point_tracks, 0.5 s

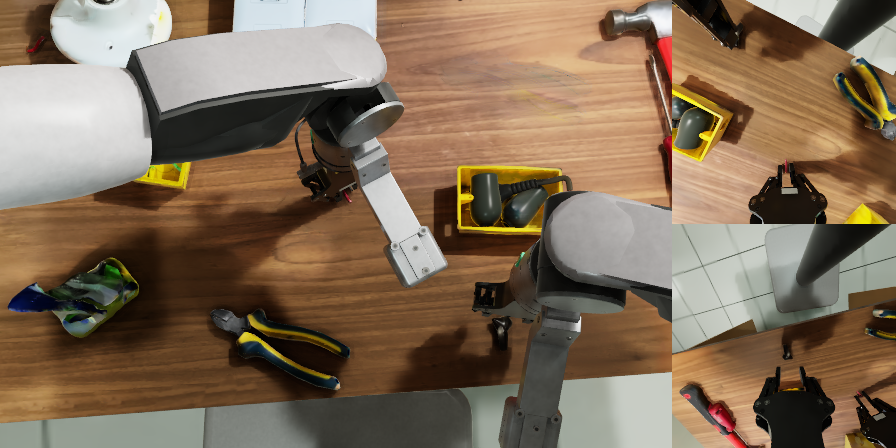R 176 89 794, 1 24 97, -98 -18 6, 34. L 9 -41 872, 1 24 97, -87 48 -11, 13. Camera 850, -1 -24 -97
0: (536.4, 292.4, 0.677)
1: (535.0, 315.7, 0.792)
2: (482.5, 305.8, 0.795)
10: (344.3, 152.2, 0.756)
11: (331.3, 194.7, 0.870)
12: (356.9, 180.7, 0.874)

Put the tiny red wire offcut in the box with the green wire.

0: (550.8, 282.9, 0.632)
1: (547.3, 308.1, 0.748)
2: (490.6, 297.5, 0.751)
10: (345.1, 156.4, 0.762)
11: (336.9, 194.8, 0.878)
12: (352.3, 186.4, 0.880)
